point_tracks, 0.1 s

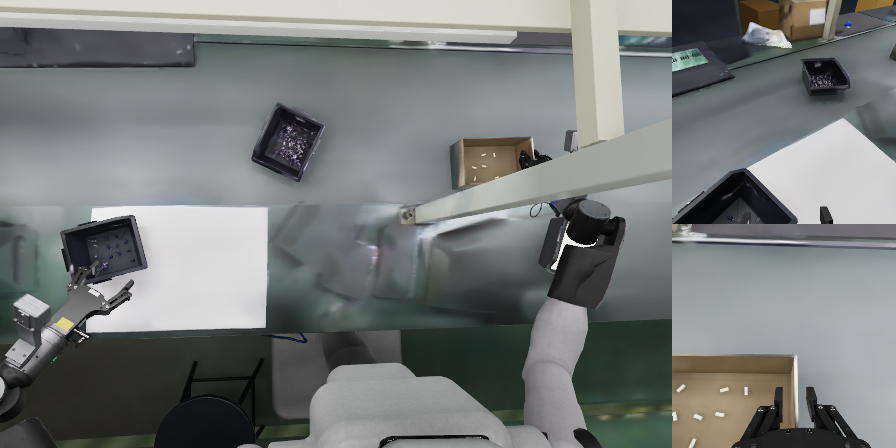R 486 -173 1023, -11 -65 76, 99 -4 10, 23. L -452 106 820, 36 -65 67, 86 50 3, 70. Camera 1016, 10 -7 -99
0: (554.7, 182.3, 0.932)
1: (522.0, 155.3, 1.020)
2: (538.1, 154.9, 1.025)
10: (62.9, 325.8, 0.740)
11: (130.8, 288.1, 0.821)
12: (91.3, 265.6, 0.819)

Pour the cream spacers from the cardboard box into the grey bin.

0: (554.5, 182.3, 0.932)
1: (526.2, 155.3, 1.022)
2: (533.7, 155.1, 1.024)
